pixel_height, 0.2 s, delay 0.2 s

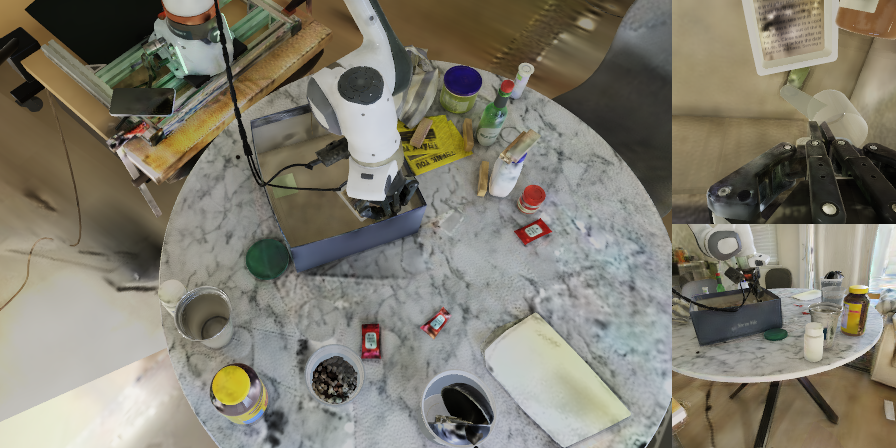R 112 925 487, 22 97 -12, 88 -14 46, 5. Camera 985, 0 89 45, 100 0 0

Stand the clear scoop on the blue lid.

R382177158499501502496
